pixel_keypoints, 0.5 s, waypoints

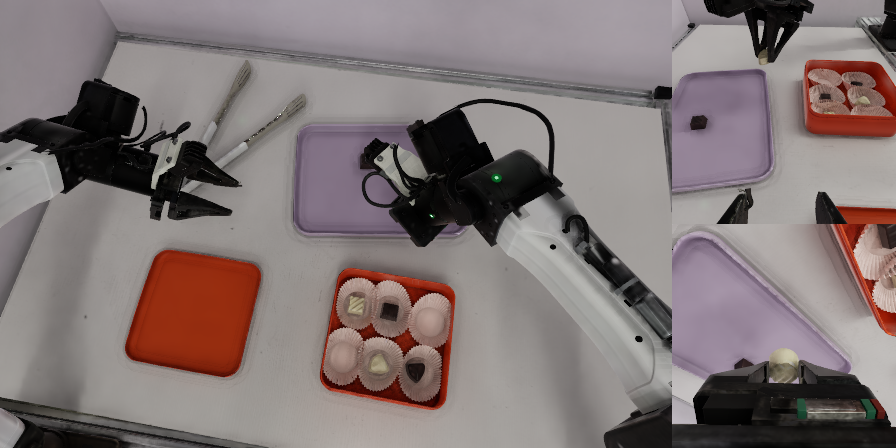R 105 -20 687, -25 7 96, -70 67 -23, 23. L -155 -38 650, 92 26 30, -14 92 -36, 35. Camera 758, -1 -37 -93

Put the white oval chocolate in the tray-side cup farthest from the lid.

R618600440599612446597645443 L302423500386484501395436499
